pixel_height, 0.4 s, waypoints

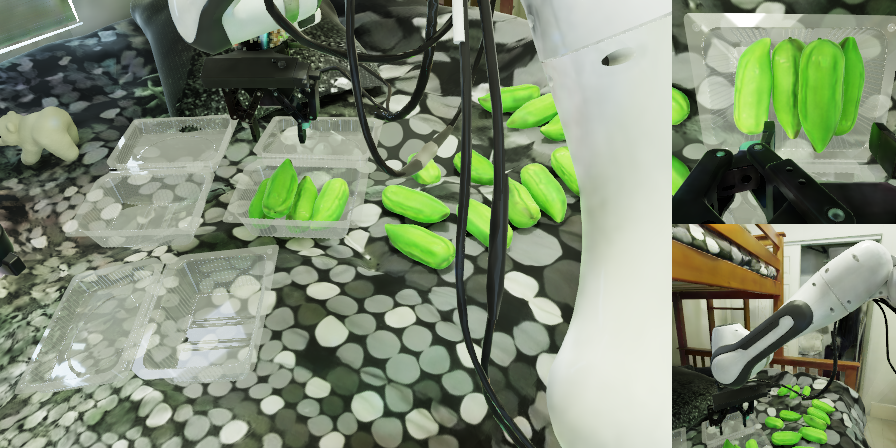R -143 556 824, 0 100 0, -99 0 17, 71. Camera 724, -7 67 74, 100 10 0

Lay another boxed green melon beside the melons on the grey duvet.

R276174097519498497492
